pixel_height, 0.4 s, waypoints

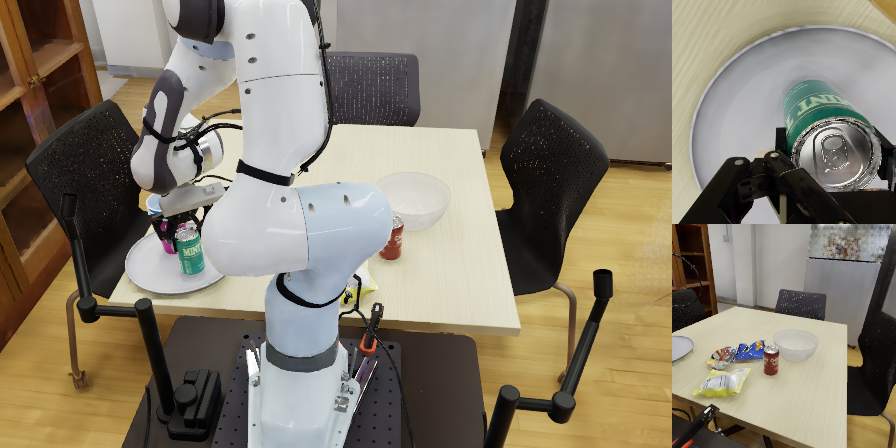R -339 832 1045, 1 100 -2, -85 0 -53, 58. Camera 919, 0 60 80, 100 0 0

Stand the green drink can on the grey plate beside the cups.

R187244084502500502467
